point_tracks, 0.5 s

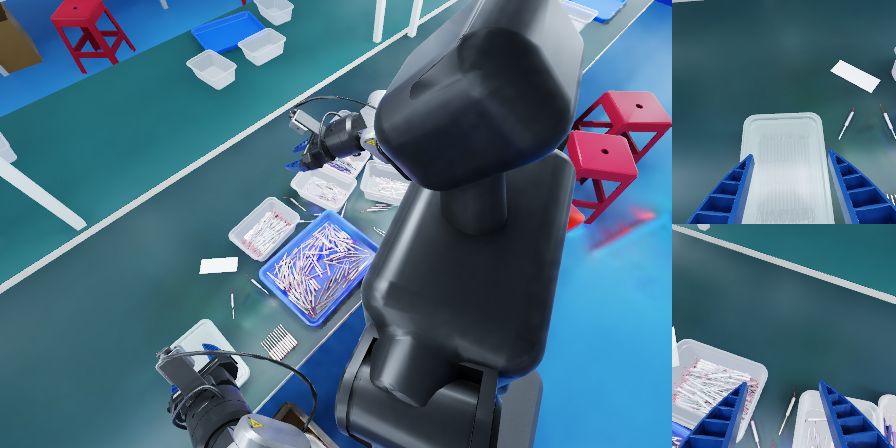R -115 -177 878, -74 11 66, 30 -82 48, 55. L -281 271 640, -58 -18 80, 69 -63 35, 56. Camera 917, 0 -50 -86
0: (325.4, 147.2, 0.799)
1: (288.3, 169.2, 0.860)
2: (298.4, 149.0, 0.896)
10: (210.1, 398.0, 0.544)
11: (209.9, 346.1, 0.653)
12: (177.4, 376.3, 0.626)

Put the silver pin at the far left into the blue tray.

0: (325.8, 148.2, 0.792)
1: (293.5, 166.5, 0.867)
2: (297.8, 157.1, 0.883)
10: (210.3, 385.9, 0.565)
11: (208.4, 345.8, 0.674)
12: (190.5, 360.4, 0.659)
